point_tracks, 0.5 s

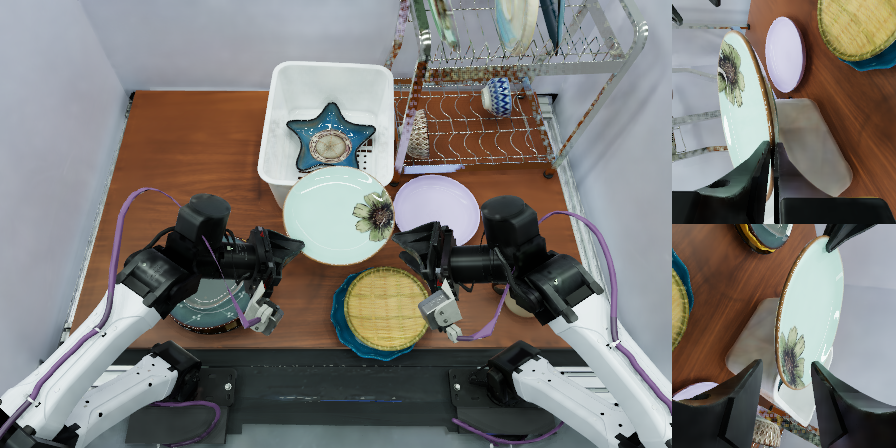R 110 42 781, -89 7 45, -38 -68 -63, 41. L -67 43 803, 87 10 49, -41 69 60, 5. Camera 971, 1 -48 -88
0: (477.5, 245.9, 0.727)
1: (408.0, 261.6, 0.800)
2: (397.3, 237.5, 0.762)
10: (227.1, 243.9, 0.745)
11: (294.0, 254.4, 0.811)
12: (299.4, 244.8, 0.796)

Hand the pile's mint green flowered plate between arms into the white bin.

0: (458.2, 242.6, 0.758)
1: (393.4, 258.5, 0.834)
2: (381.5, 232.1, 0.791)
10: (227.1, 243.9, 0.745)
11: (294.5, 253.4, 0.809)
12: (298.8, 245.7, 0.797)
